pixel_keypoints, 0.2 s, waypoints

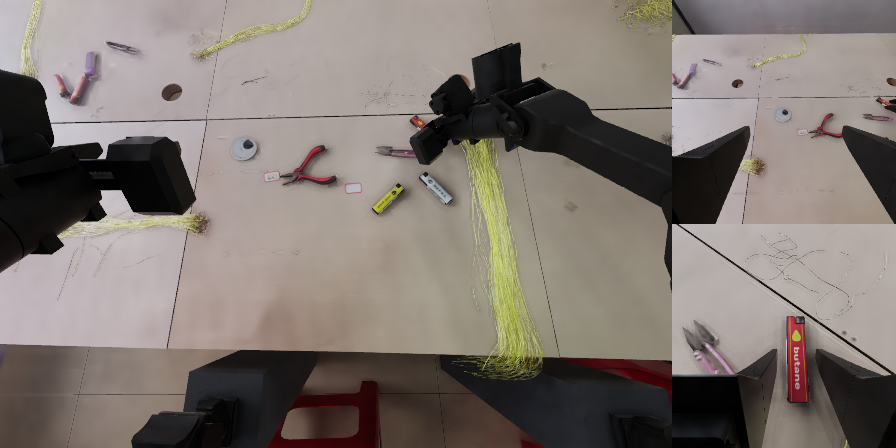R 203 -209 585, -36 -25 90, 77 -62 13, 36. L -216 -77 282, 5 -57 82, 100 0 -6, 86. Camera 531, -6 -28 -96

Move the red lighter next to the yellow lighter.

R635352502589363507595355498 L179480497344390498250392498
